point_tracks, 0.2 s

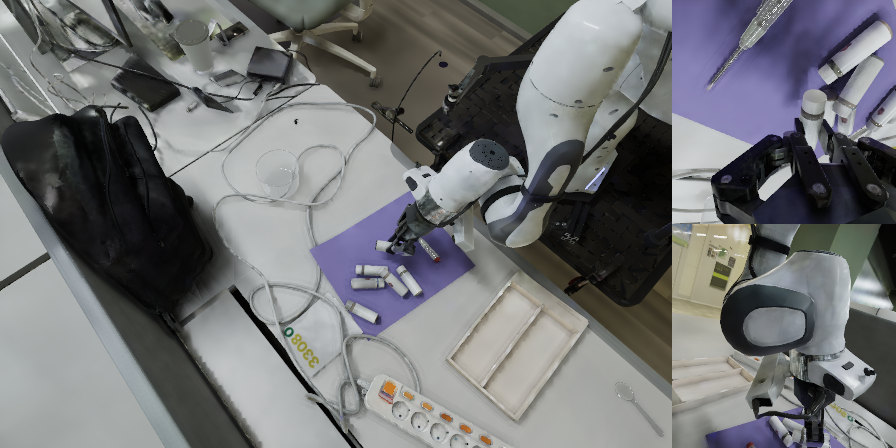R 132 49 998, -39 50 77, -19 78 -60, 22. Camera 983, -1 -46 -89
0: (420.8, 219.1, 0.905)
1: (393.8, 238.0, 1.011)
2: (391.7, 252.8, 0.986)

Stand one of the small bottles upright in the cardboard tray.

0: (420.3, 218.3, 0.903)
1: (392.8, 241.1, 1.002)
2: (391.8, 248.2, 0.990)
